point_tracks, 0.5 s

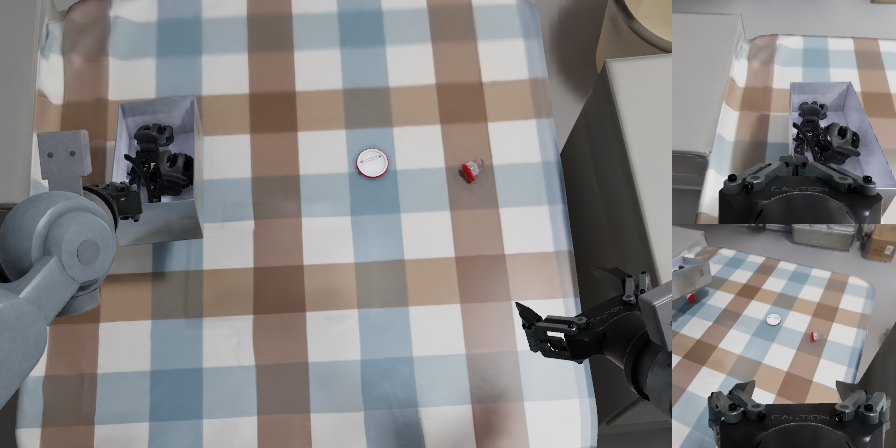R 226 66 987, -29 -29 91, 91 -39 16, 89. L -259 -41 1120, -6 -20 98, 100 -9 4, 2. Camera 1171, 0 -38 -93
0: (621.2, 333.6, 0.877)
1: (509.4, 309.6, 0.978)
2: (601.7, 266.8, 0.995)
10: (94.5, 208.2, 1.003)
11: (123.4, 188.1, 1.121)
12: (104.2, 189.9, 1.120)

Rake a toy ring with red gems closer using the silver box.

0: (621.2, 333.9, 0.877)
1: (509.0, 309.9, 0.978)
2: (602.4, 266.7, 0.995)
10: (102.8, 220.5, 1.008)
11: (138.9, 197.1, 1.124)
12: (122.0, 196.8, 1.125)
